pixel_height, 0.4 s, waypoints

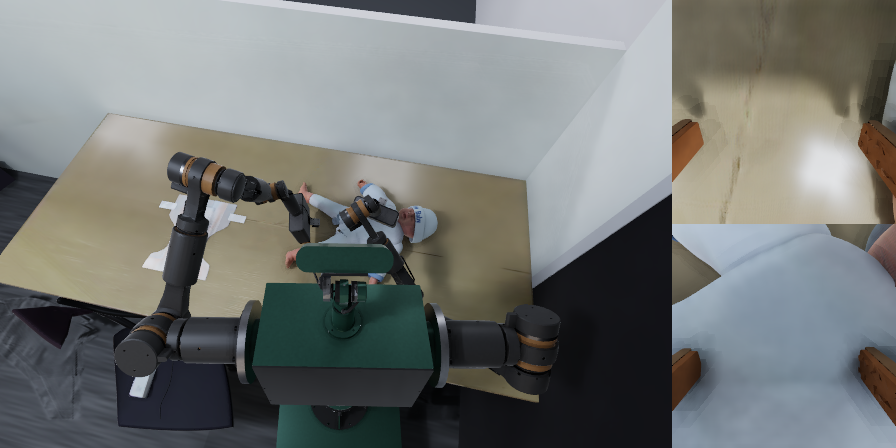R 143 1040 617, 19 90 39, 90 1 -44, 72. L -102 1113 595, 20 98 0, 6 -1 -100, 72. Camera 1141, 0 87 49, 100 0 0

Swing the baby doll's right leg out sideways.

R378217101500500500500 L309237028501500499501
